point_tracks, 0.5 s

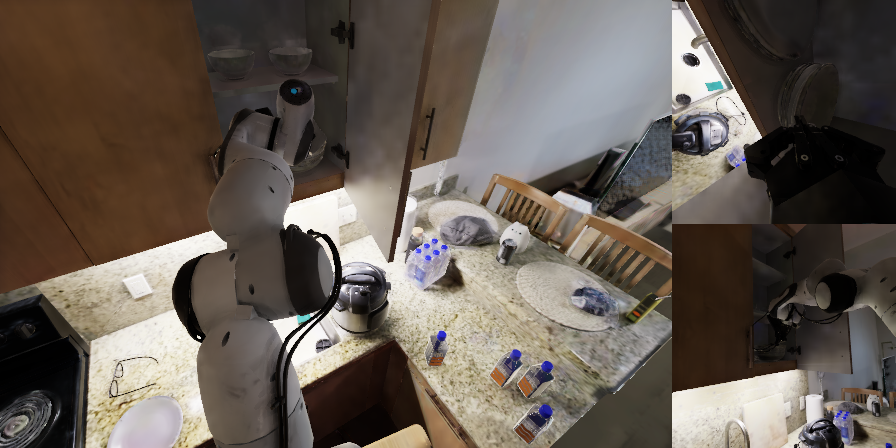R -132 -232 997, -13 15 98, -11 -99 13, 5. Camera 1199, 1 -78 -62
0: (294.9, 135.8, 0.879)
1: (295.1, 155.4, 0.995)
2: (294.4, 148.0, 0.998)

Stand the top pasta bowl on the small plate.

0: (292.6, 122.1, 0.855)
1: (293.5, 142.0, 0.973)
2: (292.8, 135.7, 0.975)
